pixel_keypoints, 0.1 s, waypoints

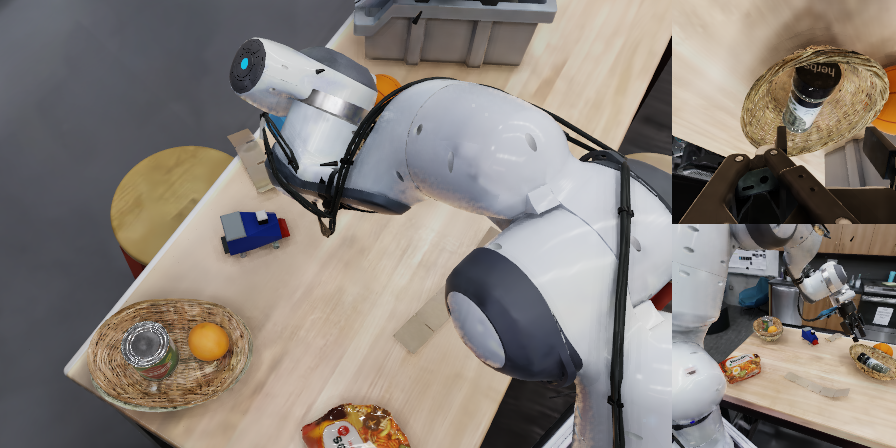R 75 -156 1096, 54 11 83, -50 -76 42, 63. Camera 997, 0 -50 -87

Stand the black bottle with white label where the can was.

R507317518558378513538327514
